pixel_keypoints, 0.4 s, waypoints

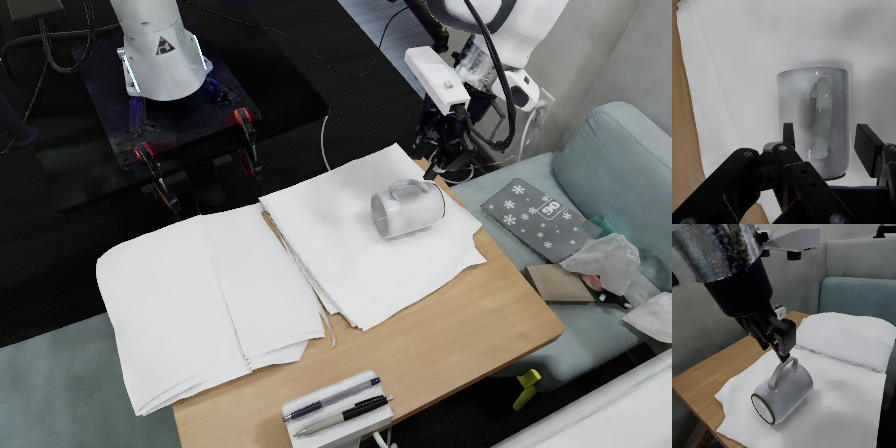R 153 -103 772, -35 66 66, -29 -75 60, 49. Camera 717, 0 -61 -79

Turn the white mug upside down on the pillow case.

R622325502595433501577390504
